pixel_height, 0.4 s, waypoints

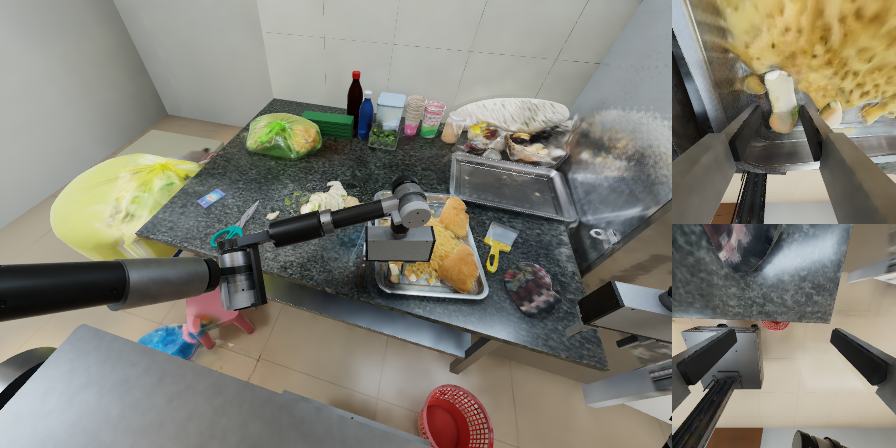R 517 554 184, 2 100 3, 97 -2 -26, 82. L 156 635 383, 9 100 -2, 99 -9 -7, 33. Base. Head 16 50. Camera 658, 0 75 66, 100 0 0

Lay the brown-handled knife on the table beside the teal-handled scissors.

R598337104500500500500 L392267050497503503499 B500500500 E500500
